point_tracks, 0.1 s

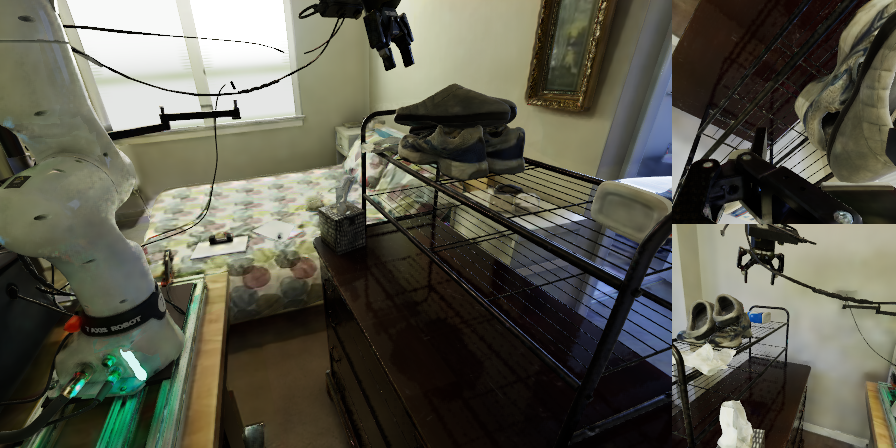R 135 -322 678, 35 90 25, 56 -42 72, 88. Camera 561, -6 -89 -45
0: (382.8, 6.5, 0.648)
1: (389.6, 70.5, 0.640)
2: (411.5, 66.5, 0.717)

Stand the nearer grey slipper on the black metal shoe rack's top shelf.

0: (390.2, 5.3, 0.673)
1: (394.9, 66.7, 0.663)
2: (419.0, 63.1, 0.736)
